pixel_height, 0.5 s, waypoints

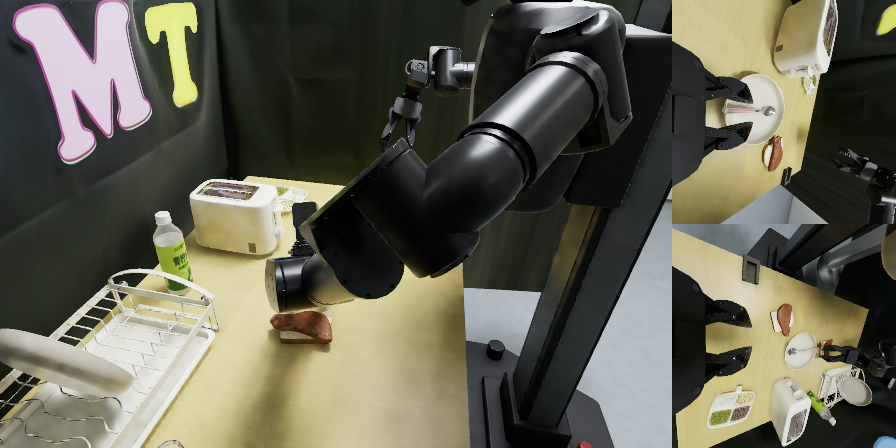R 166 451 1124, -30 80 -53, -95 -24 18, 37. L -28 566 760, 11 50 86, 99 -12 -6, 35. Camera 662, 0 52 85, 100 0 0

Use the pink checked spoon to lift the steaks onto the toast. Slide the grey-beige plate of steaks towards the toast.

R393155212500500500499 L323253127499500500509
